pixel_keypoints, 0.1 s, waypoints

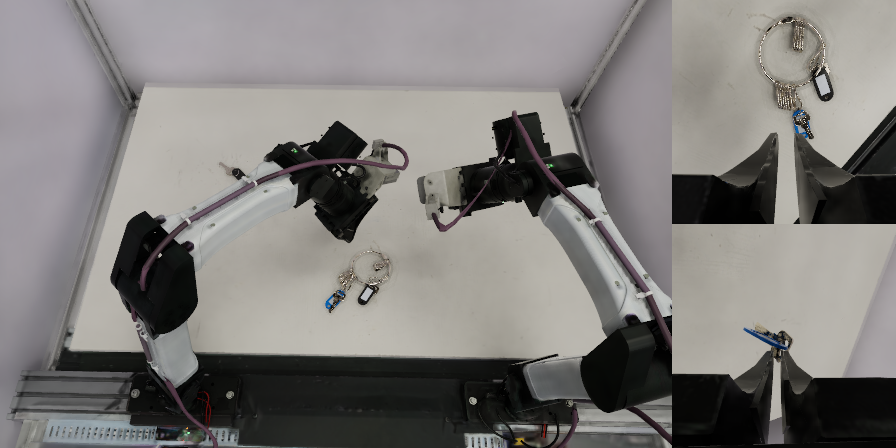R 228 -64 887, -43 3 90, -18 -98 -6, 2. L 23 15 921, 45 33 83, 55 63 -55, 12. Camera 956, 0 -50 -87

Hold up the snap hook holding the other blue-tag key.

R697423500660466503661453509 L510495503526539516517525509
